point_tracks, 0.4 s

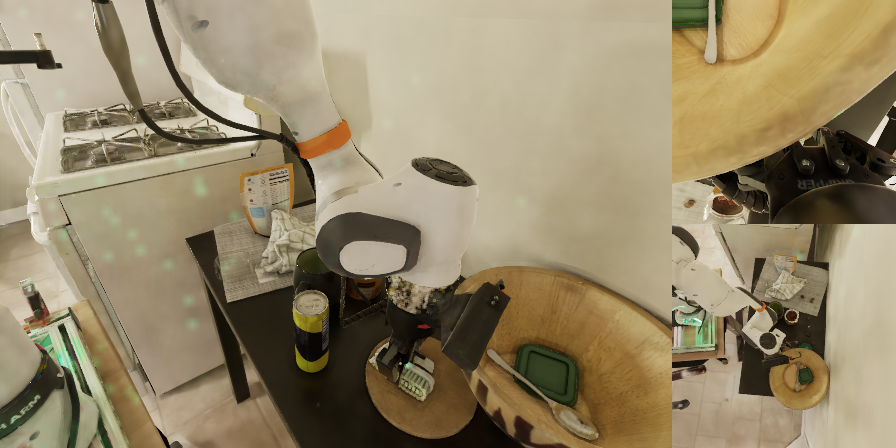R 106 232 531, -2 84 54, -64 40 -66, 40. Camera 522, 2 -84 -54
0: (412.3, 316.3, 0.467)
1: (410.6, 355.5, 0.551)
2: (391.7, 381.1, 0.512)

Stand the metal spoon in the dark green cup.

0: (420.3, 272.3, 0.423)
1: (418.7, 323.0, 0.506)
2: (397.7, 347.9, 0.467)
